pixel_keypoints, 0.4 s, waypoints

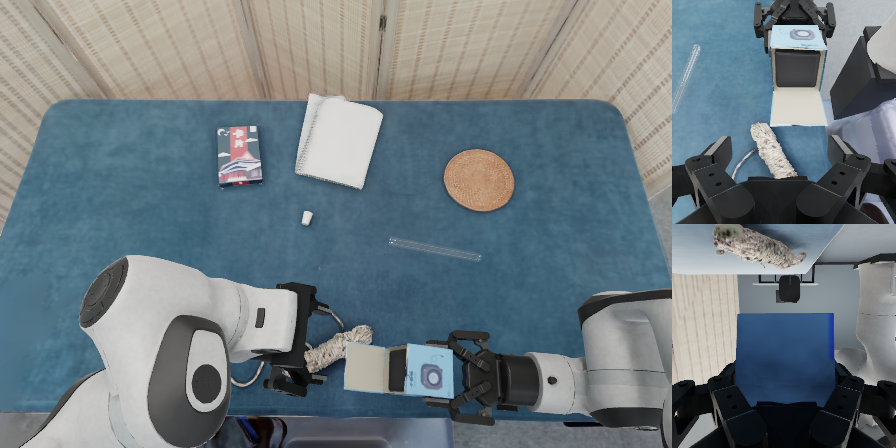R 148 233 671, -100 -8 1, -8 92 -38, 69. L -20 176 626, 58 35 73, -8 92 -38, 85. Camera 857, -1 -38 -92

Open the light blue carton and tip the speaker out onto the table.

R669731500592680511595766488 L429658500483735500490625500
